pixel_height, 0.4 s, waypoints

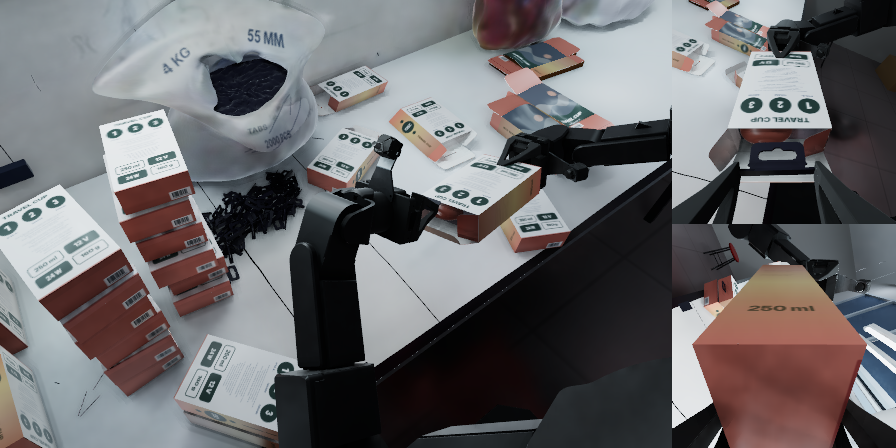R 307 580 618, -80 -6 -60, -15 -95 29, 55. L 122 502 475, 74 41 54, 67 -31 -68, 51. Camera 832, 0 75 66, 100 1 0

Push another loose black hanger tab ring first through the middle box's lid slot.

R503177253500500500496 L426232279500504499489
